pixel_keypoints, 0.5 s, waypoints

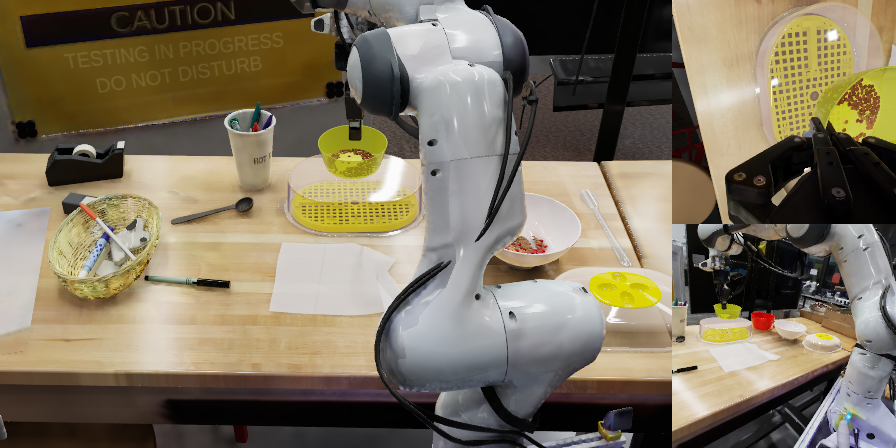R 34 -161 1568, -1 94 33, -10 33 -94, 3. Camera 917, 0 -81 -59

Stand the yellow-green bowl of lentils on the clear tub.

R522278511520376510520380513
